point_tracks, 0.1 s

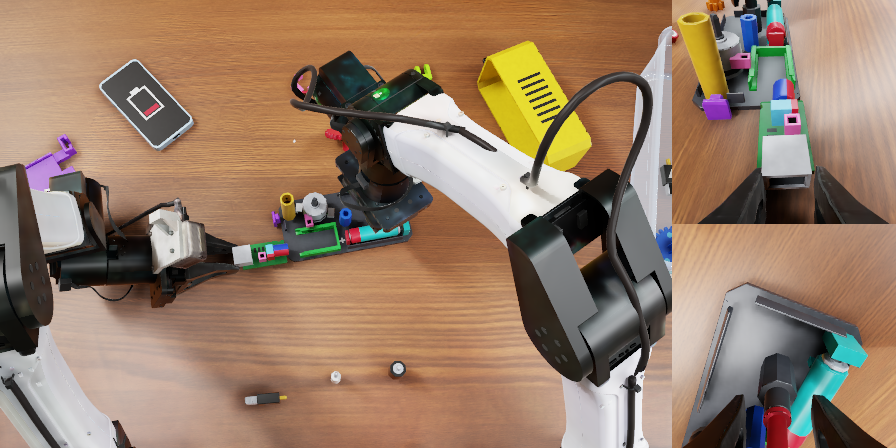R 50 -21 913, -1 31 95, 55 80 -26, 31. L -132 42 918, 91 0 42, 15 93 -33, 21. Camera 906, 1 -31 -95
0: (384.4, 168.8, 0.800)
1: (365.6, 190.3, 0.920)
2: (389.2, 223.6, 0.907)
10: (127.0, 260.3, 0.868)
11: (229.8, 274.3, 0.911)
12: (226.2, 242.3, 0.924)

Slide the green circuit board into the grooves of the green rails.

0: (384.3, 169.8, 0.800)
1: (365.0, 191.1, 0.920)
2: (388.7, 224.5, 0.907)
10: (134.2, 258.3, 0.870)
11: (236.4, 262.3, 0.913)
12: (234.5, 246.8, 0.920)
